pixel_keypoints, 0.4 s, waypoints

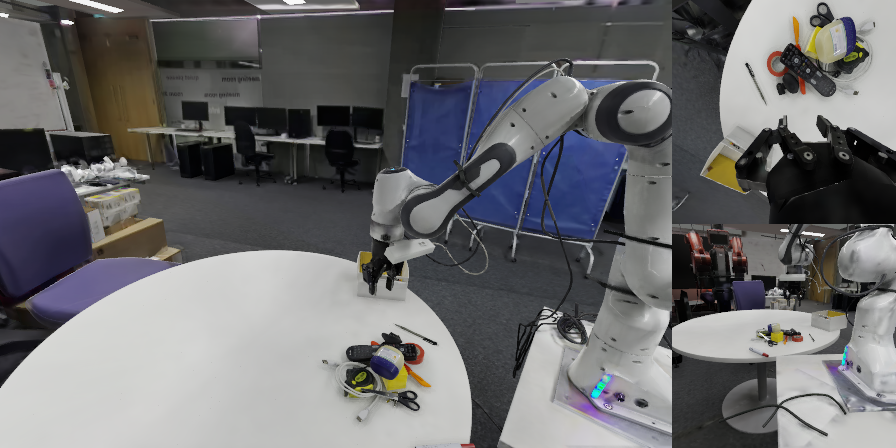R 127 185 912, -3 93 37, -85 17 -50, 54. Camera 681, 4 -93 -37

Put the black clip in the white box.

R559560519566615499544614537
